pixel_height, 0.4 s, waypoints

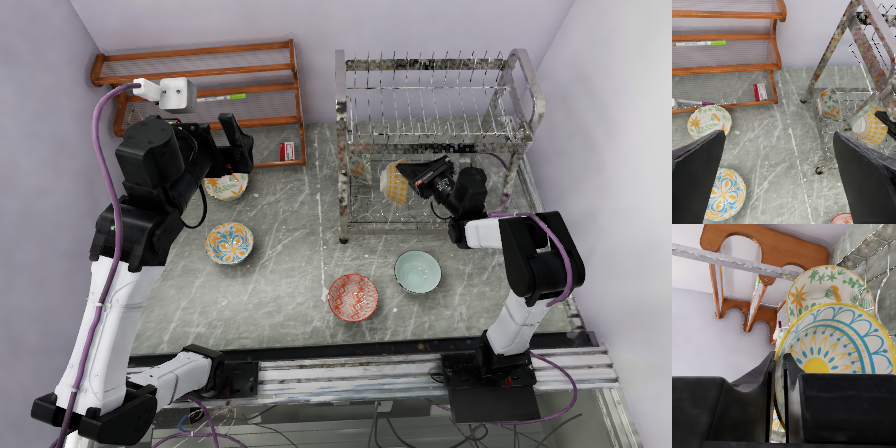R 160 796 623, -52 7 85, 31 95 11, 7. L -195 525 473, 17 19 97, 98 -17 -13, 90. Camera 973, -1 86 50, 100 1 0

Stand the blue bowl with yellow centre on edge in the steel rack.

R392144171500502509493 L223139449
